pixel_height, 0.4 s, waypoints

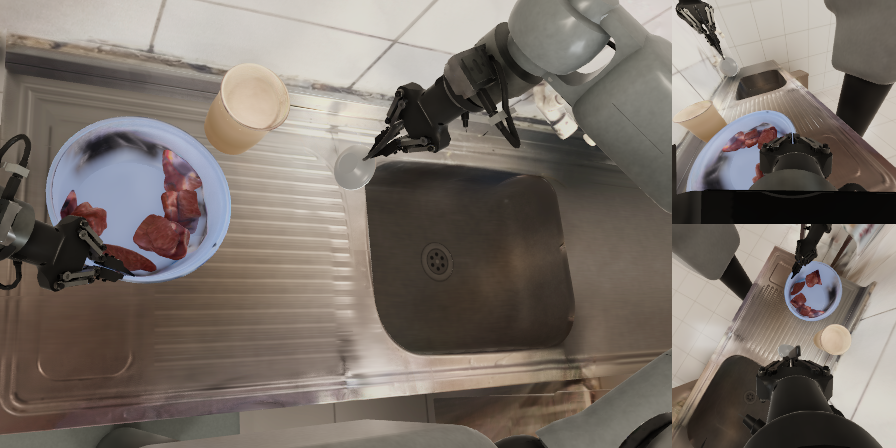R 386 634 320, -10 99 -11, -56 3 83, 6. L 106 812 155, 82 57 -10, -22 14 -97, 5. Camera 1020, 44 85 28, 89 -46 0

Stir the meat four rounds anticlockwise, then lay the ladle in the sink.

R411173229507521463494 L128276208500500500495
